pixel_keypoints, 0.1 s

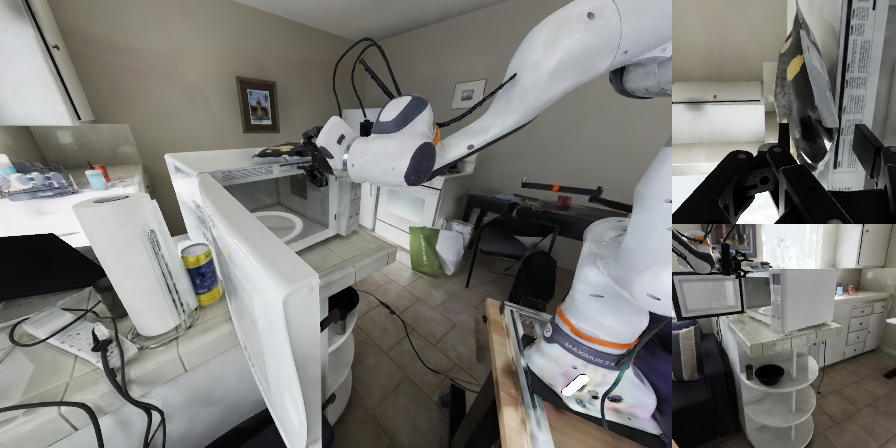R -94 -179 578, -68 -24 69, 3 93 36, 50. Camera 412, 2 -90 -43

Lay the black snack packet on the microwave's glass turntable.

R491400518461375513463420517
